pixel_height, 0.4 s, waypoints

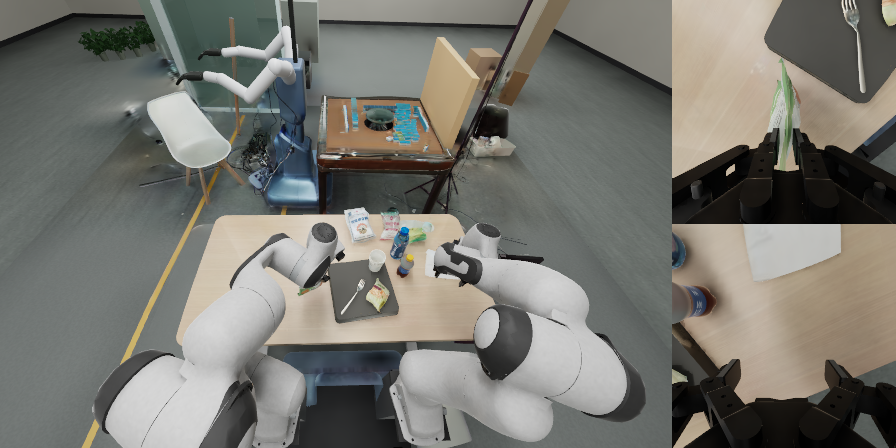R 477 921 470, 0 100 0, 91 0 -41, 85. L -56 860 458, -12 98 15, 63 19 -75, 15. Camera 1106, 2 78 63, 100 -3 0

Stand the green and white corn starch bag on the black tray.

R448280185500500500501 L345259257500477500499
